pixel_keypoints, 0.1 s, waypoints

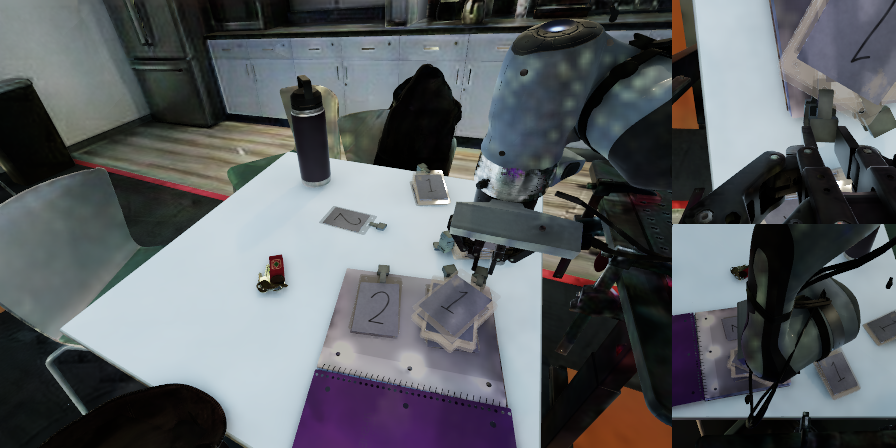R 245 67 542, 11 73 67, -91 -20 36, 20. Camera 467, -7 -79 -61

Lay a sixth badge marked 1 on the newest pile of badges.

R658428515649518522637515506
